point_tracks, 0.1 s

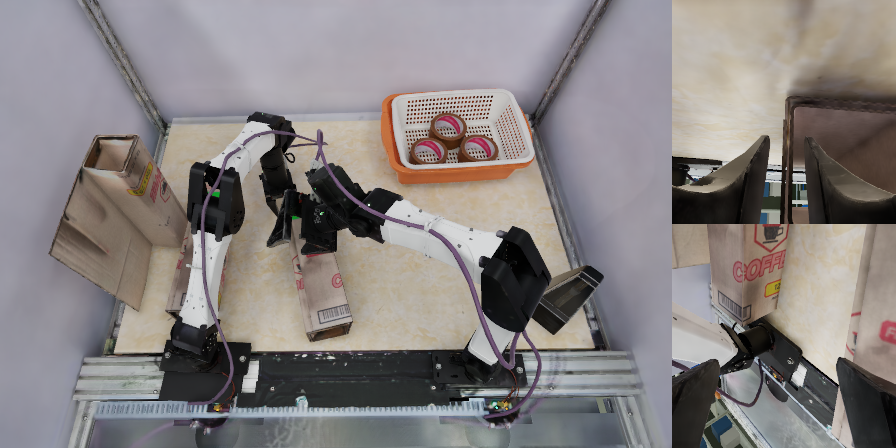R -99 41 864, -72 17 67, 69 22 68, 86. L -135 -25 1075, 9 72 68, 97 -22 10, 25. Camera 961, -3 -49 -87
0: (329.3, 234.7, 0.784)
1: (269.1, 238.6, 0.828)
2: (307.9, 248.1, 0.901)
10: (276.0, 178.0, 0.993)
11: (293.2, 212.6, 1.078)
12: (276.5, 216.3, 1.073)

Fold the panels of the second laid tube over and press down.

0: (348.0, 218.8, 0.796)
1: (290.7, 221.5, 0.853)
2: (329.6, 232.0, 0.919)
10: (274.5, 171.6, 0.976)
11: (290.1, 199.5, 1.078)
12: (273.2, 203.2, 1.074)
